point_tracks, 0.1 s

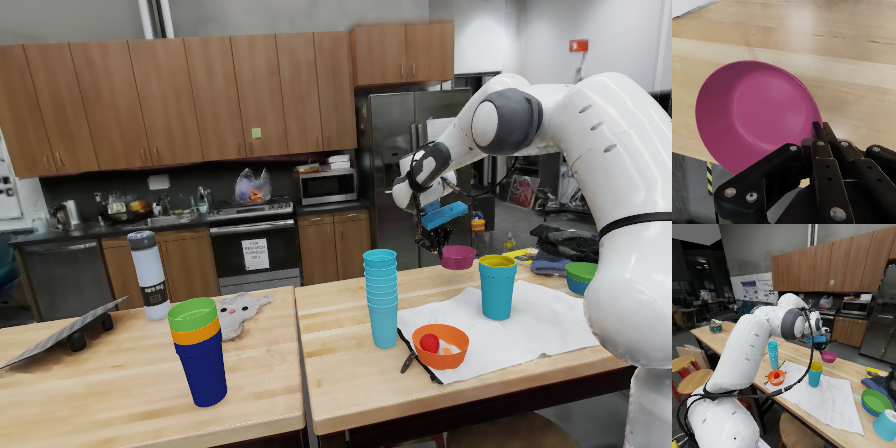R 334 101 1104, 35 89 29, -90 40 -15, 3. Camera 491, -9 -97 -24
0: (430.0, 222.2, 1.069)
1: (443.2, 254.0, 1.106)
2: (436.9, 257.1, 1.102)

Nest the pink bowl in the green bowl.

0: (444.2, 218.5, 1.041)
1: (456.2, 251.7, 1.078)
2: (450.8, 254.3, 1.075)
